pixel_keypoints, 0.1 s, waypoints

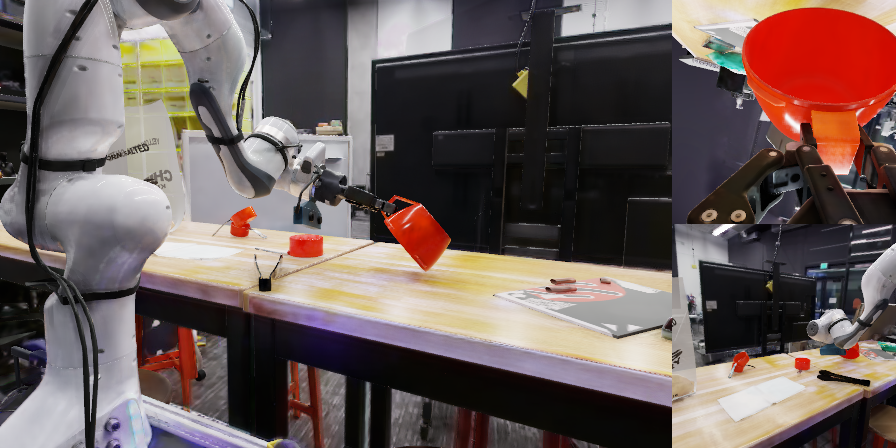R 114 -32 963, 90 34 -26, 25 8 96, 31. Camera 243, 1 -99 -14

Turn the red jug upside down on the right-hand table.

R502457495552485513554484482
